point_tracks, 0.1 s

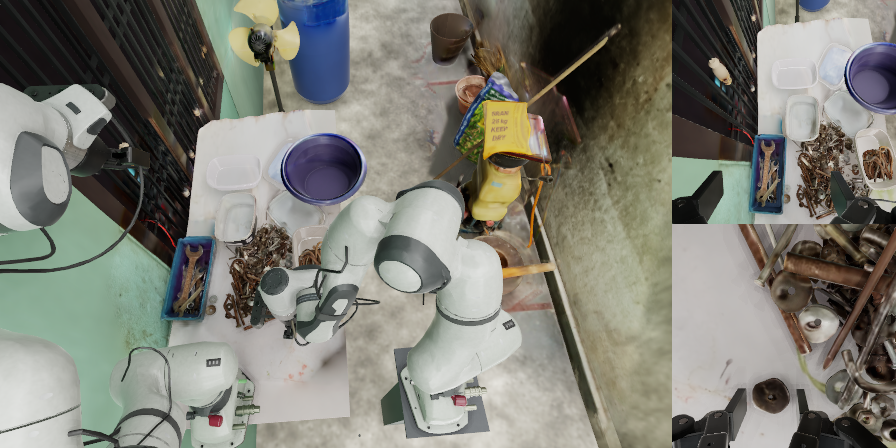R -129 307 1183, 3 49 87, 8 -87 49, 45. L -413 -109 738, -1 4 100, 100 -4 1, 88. Camera 1197, -2 -49 -87
0: (289.4, 311.5, 1.078)
1: (293.3, 333.1, 1.167)
2: (296.0, 312.4, 1.199)
10: (82.5, 153.7, 0.618)
11: (151.2, 166.6, 0.738)
12: (95.3, 168.6, 0.737)

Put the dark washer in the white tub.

0: (289.0, 312.0, 1.083)
1: (292.8, 333.6, 1.171)
2: (295.5, 312.8, 1.203)
10: (82.4, 153.6, 0.618)
11: (151.2, 166.6, 0.738)
12: (95.3, 168.6, 0.737)
